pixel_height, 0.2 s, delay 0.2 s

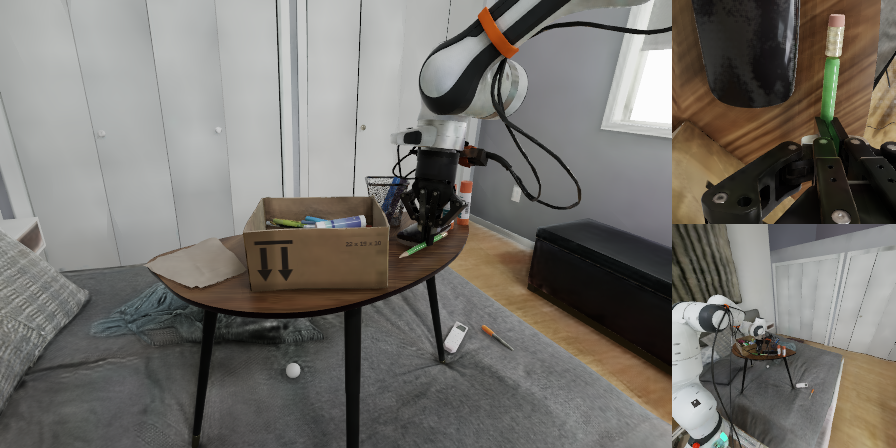R 172 263 694, -9 99 -12, 76 -1 -65, 6. Camera 300, 0 32 95, 100 1 0

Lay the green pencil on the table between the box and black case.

R430248019503499498494
